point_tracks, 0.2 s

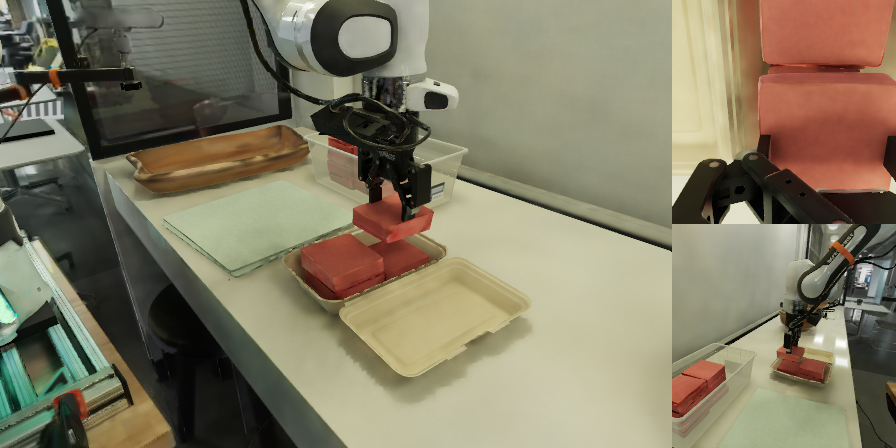R 87 -12 715, 4 89 44, -54 -35 77, 77. Camera 409, -5 -89 -45
0: (392.2, 141.7, 0.662)
1: (412.0, 227.5, 0.678)
2: (372.8, 206.2, 0.753)

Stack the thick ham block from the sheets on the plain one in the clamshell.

0: (391.7, 142.6, 0.663)
1: (402.8, 223.5, 0.694)
2: (380.1, 211.0, 0.738)
